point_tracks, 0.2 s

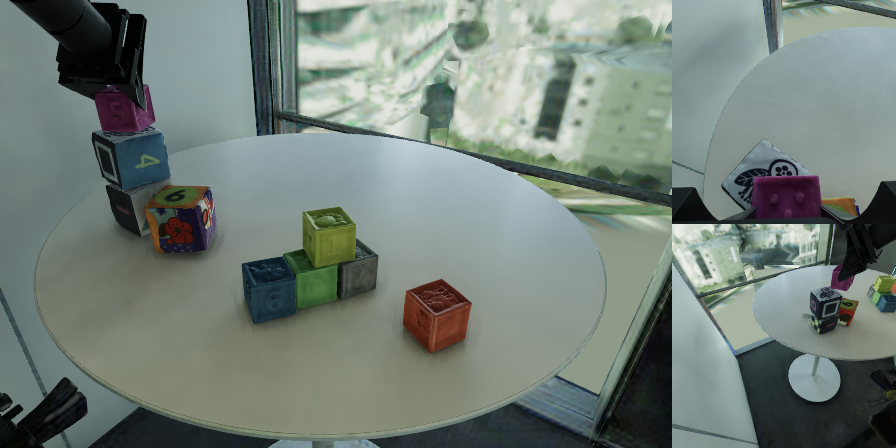R -300 -171 621, 5 16 99, 100 7 -6, 45. Camera 374, 2 -87 -49
0: (66.7, 57.3, 0.503)
1: (100.2, 101.1, 0.623)
2: (144.9, 103.7, 0.619)

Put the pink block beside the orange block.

0: (83.2, 70.2, 0.450)
1: (136.8, 114.3, 0.572)
2: (172.6, 118.6, 0.560)
